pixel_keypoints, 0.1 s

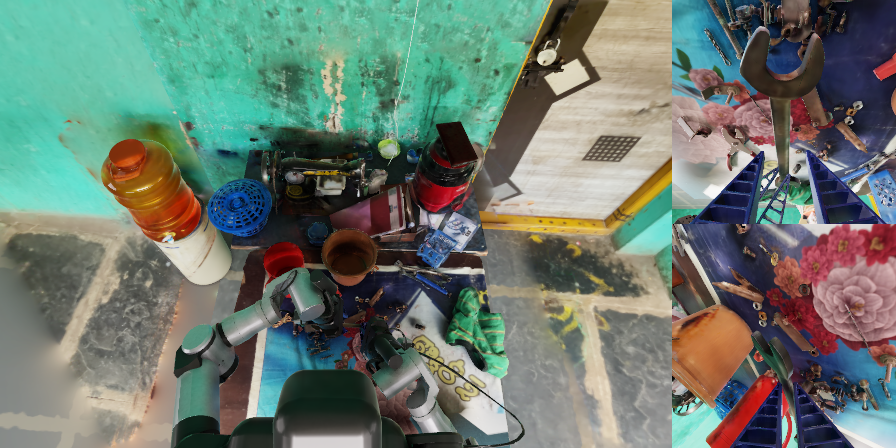R 80 309 1204, -18 -12 98, -24 97 8, 12. L 26 299 1203, 33 48 81, 4 -87 49, 41. Camera 1310, -1 -50 -87

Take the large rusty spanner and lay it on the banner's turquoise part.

R537678500528649500526658500 L495632507509645498508655515
